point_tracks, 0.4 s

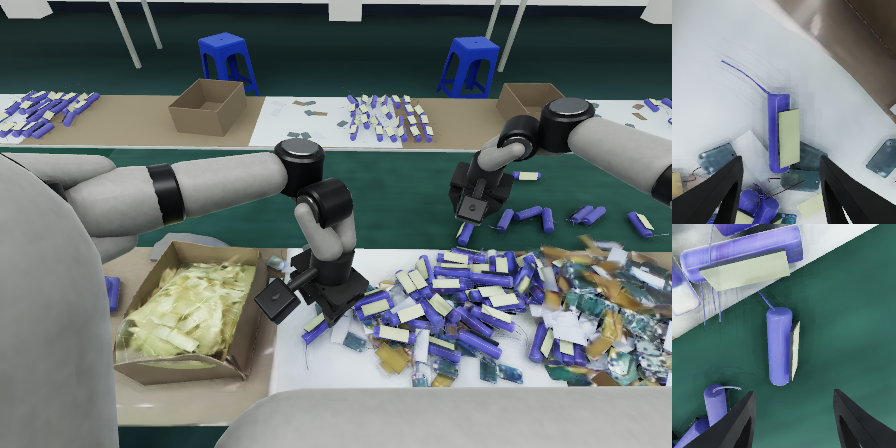R 275 -26 683, 4 64 77, -89 -33 32, 49. L -22 135 521, -14 77 62, -67 -54 51, 49. Base. Camera 526, 0 -70 -72
0: (487.6, 166.1, 0.591)
1: (487.0, 216.6, 0.672)
2: (452.7, 205.8, 0.694)
10: (332.3, 255.5, 0.446)
11: (308.2, 295.4, 0.539)
12: (336.8, 325.1, 0.503)
base: (0.000, 0.000, 0.000)

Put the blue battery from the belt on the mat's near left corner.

0: (487.5, 167.2, 0.592)
1: (484.7, 217.0, 0.674)
2: (454.4, 207.4, 0.694)
10: (332.3, 255.5, 0.446)
11: (309.6, 296.8, 0.537)
12: (335.2, 323.5, 0.505)
